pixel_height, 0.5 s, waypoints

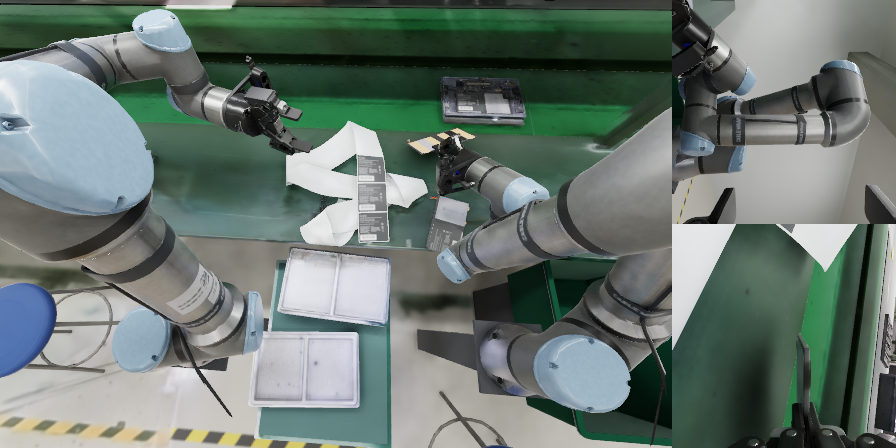R 262 668 461, -29 55 78, -17 -84 52, 5. L -71 430 336, 89 -11 -43, -10 -99 5, 87. Camera 753, -3 94 34, 100 4 0

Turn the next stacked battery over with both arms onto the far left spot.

R444150069497508497495 L307134323500500500501
